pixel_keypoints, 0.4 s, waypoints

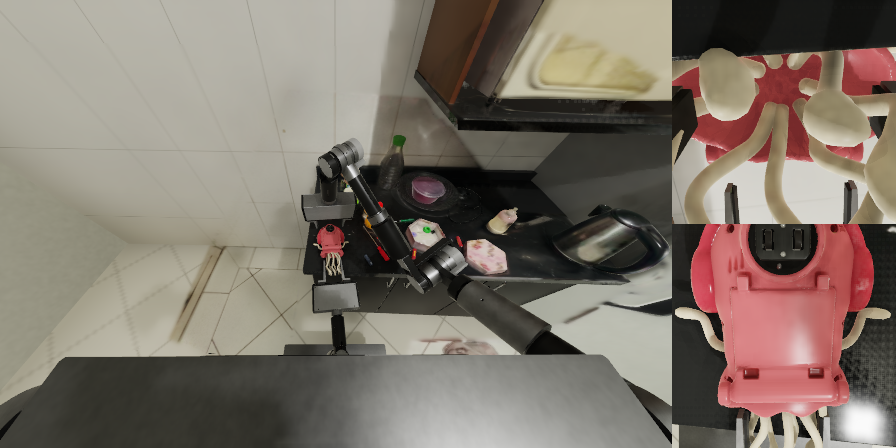R -22 2 663, -2 43 90, 100 -6 5, 82. L -12 149 703, -9 -82 57, -100 7 -6, 52. Base. Head 0 52. Camera 665, 0 -63 -78

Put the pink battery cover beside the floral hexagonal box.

R495500543481529522510526523 L500609500492559502501559498 B500500500
